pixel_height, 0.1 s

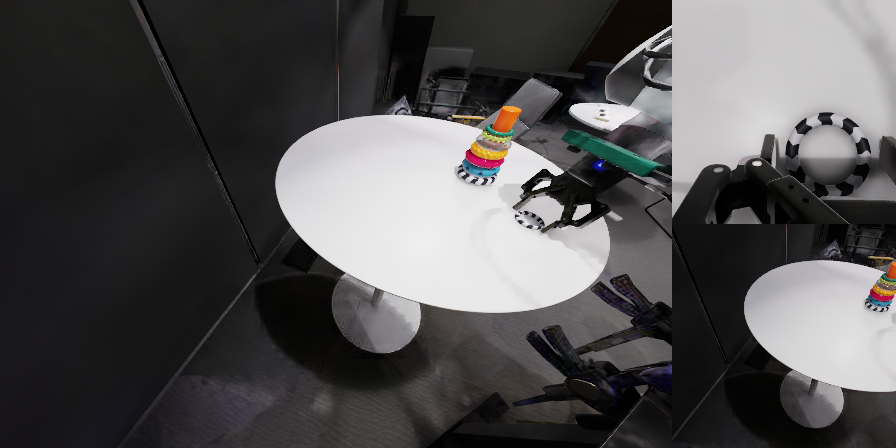R 471 357 358, -49 87 -12, -25 0 97, 78. Camera 364, 1 73 69, 100 -1 0

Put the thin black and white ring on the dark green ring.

R530219010500500500501
